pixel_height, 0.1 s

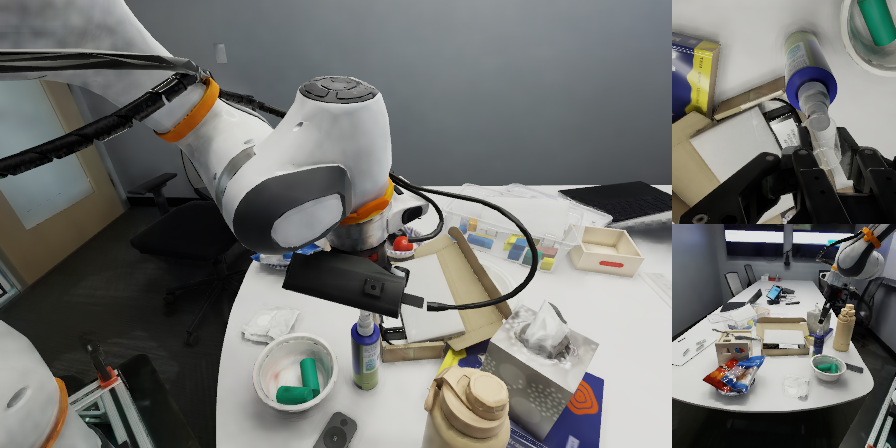R 30 387 382, 9 97 22, -93 0 37, 24. Camera 602, -2 54 84, 100 5 0

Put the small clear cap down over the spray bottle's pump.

R366302207500500500476
